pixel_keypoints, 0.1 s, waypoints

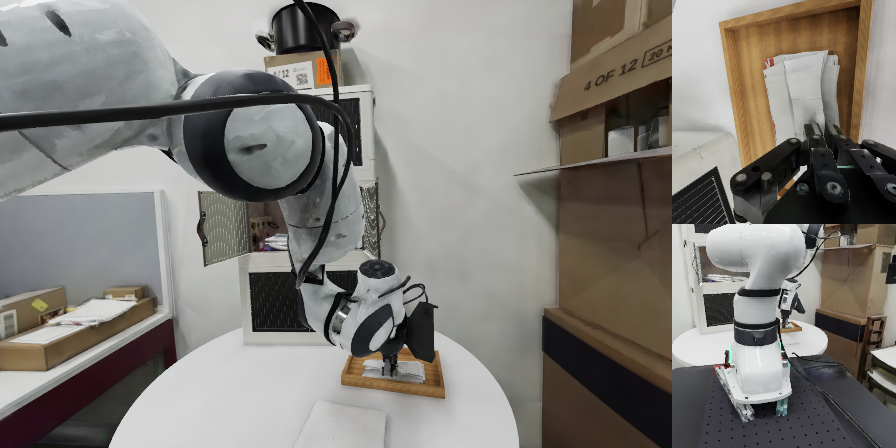R 145 368 699, 20 82 53, -27 57 -78, 9. Camera 463, -5 -100 -7

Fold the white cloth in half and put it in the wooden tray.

R553672503558708499557719509
